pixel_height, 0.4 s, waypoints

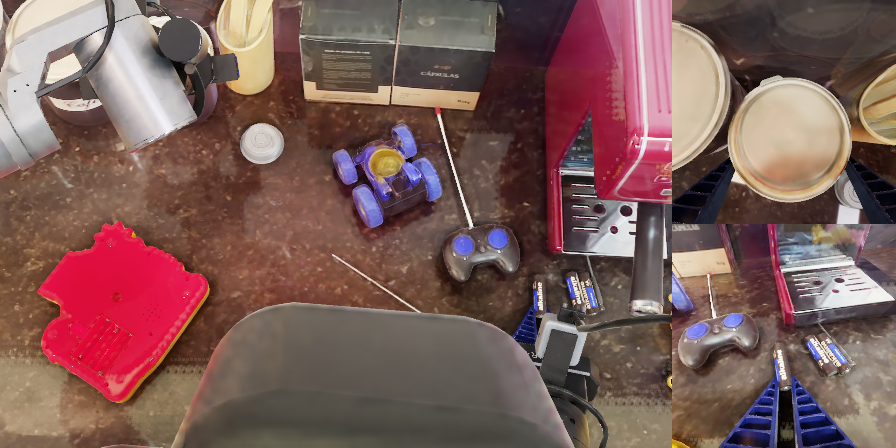R 237 922 226, 17 46 87, 98 1 -19, 15. L -197 836 491, -9 84 53, 99 0 15, 103. Camera 931, 0 94 34, 100 0 0

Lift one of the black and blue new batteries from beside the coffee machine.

R543318032500499500485 L168076095500500500501
